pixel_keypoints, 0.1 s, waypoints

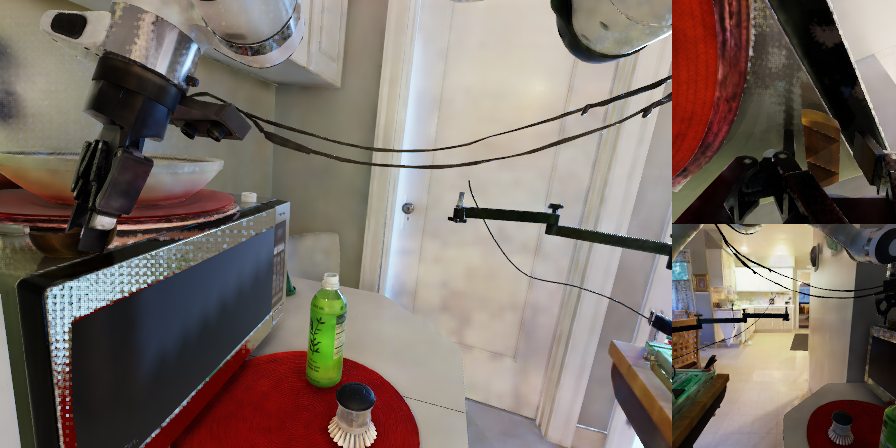R -251 11 356, -31 95 -4, 72 21 -67, 48. Camera 428, 7 -97 -21

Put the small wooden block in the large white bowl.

R290348501242503496258525505
